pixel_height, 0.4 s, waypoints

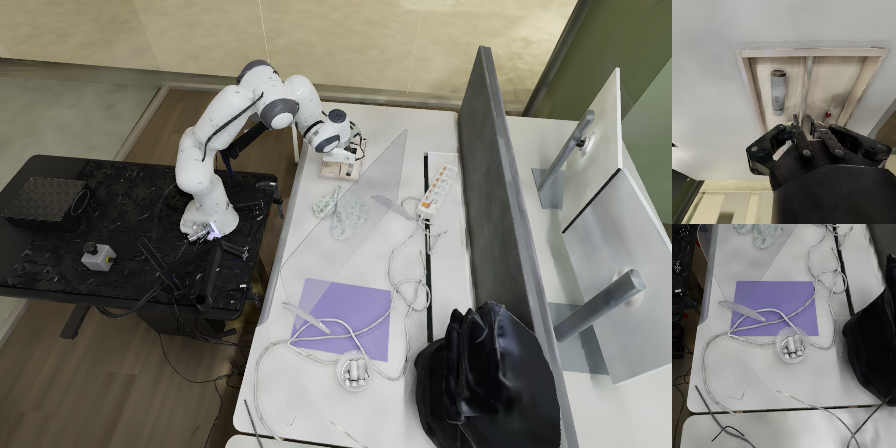R 33 1226 1260, 8 94 32, -98 2 19, 20. Camera 1266, 0 81 58, 100 0 0

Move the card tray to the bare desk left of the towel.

R337147079477516509506
